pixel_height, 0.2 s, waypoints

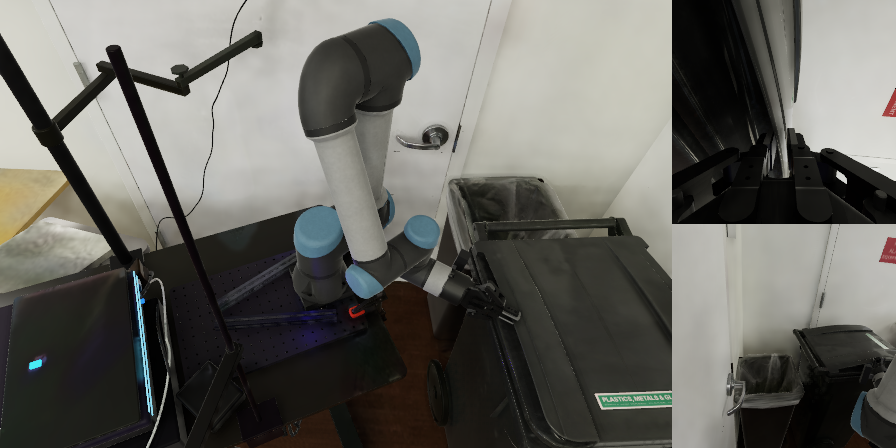R 388 864 486, 87 10 -48, 11 -99 -2, 12. Camera 1014, 0 75 66, 100 0 0

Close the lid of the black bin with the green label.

R509317142504500501499
